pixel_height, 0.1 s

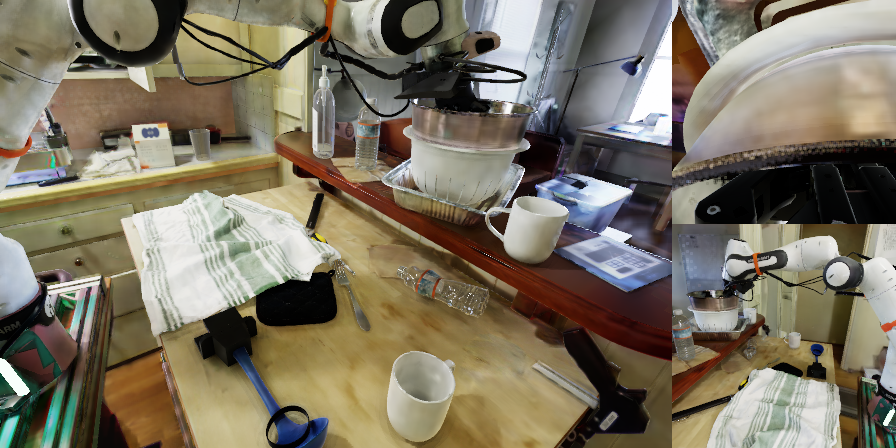R 278 181 730, 40 91 10, -58 16 80, 10. Camera 489, 2 46 89, 100 -4 0

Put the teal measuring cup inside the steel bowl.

R463145307498501500490
